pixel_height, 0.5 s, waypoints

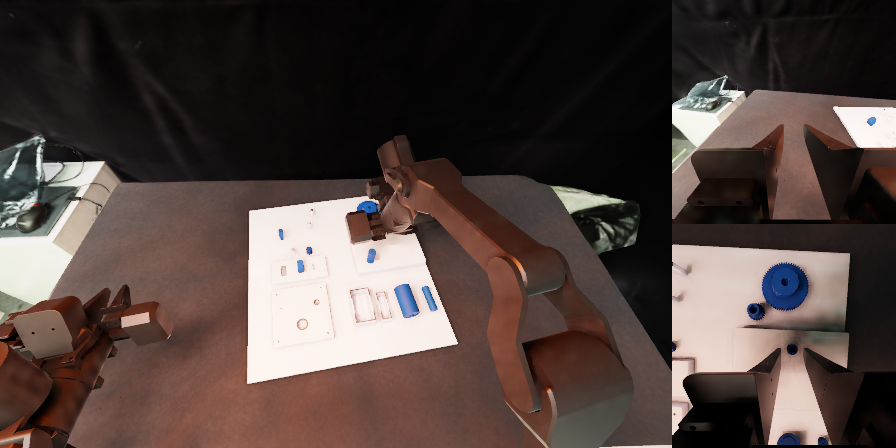R 113 511 352, -6 95 31, 98 -1 22, 25. L -341 418 168, -20 31 93, 98 0 21, 23. Camera 556, 1 81 59, 100 -1 0

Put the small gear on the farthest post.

R384233037500500500499 L115294138500500500501
